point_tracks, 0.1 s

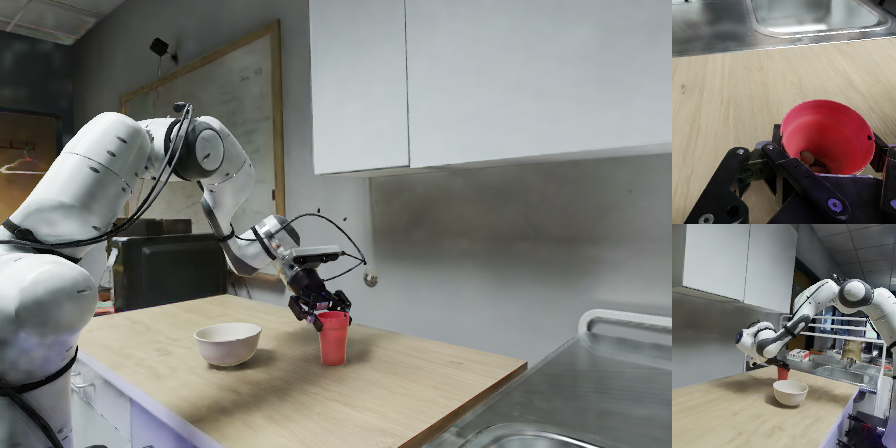R -3 225 974, 47 51 -72, -84 3 -53, 74. Camera 341, -2 -100 -3
0: (311.6, 291.4, 1.060)
1: (352.1, 321.5, 0.999)
2: (316.6, 327.8, 0.949)

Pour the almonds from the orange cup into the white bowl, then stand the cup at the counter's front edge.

0: (310.9, 291.2, 1.061)
1: (344.0, 322.7, 0.989)
2: (323.6, 326.3, 0.960)
